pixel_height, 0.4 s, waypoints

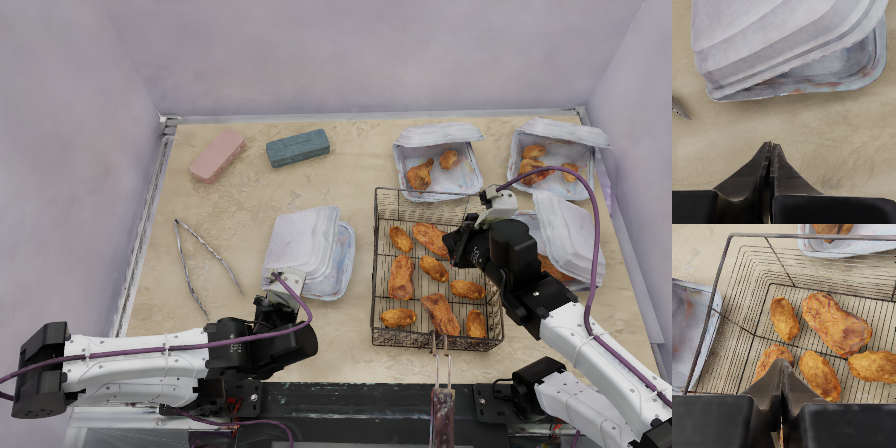R 174 812 432, -35 42 84, 91 37 19, 0. L -150 880 315, 12 55 83, 96 14 -23, 0. Camera 986, -5 87 50, 100 5 0

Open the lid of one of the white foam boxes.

R416218213512476504500 L295310102521519533500
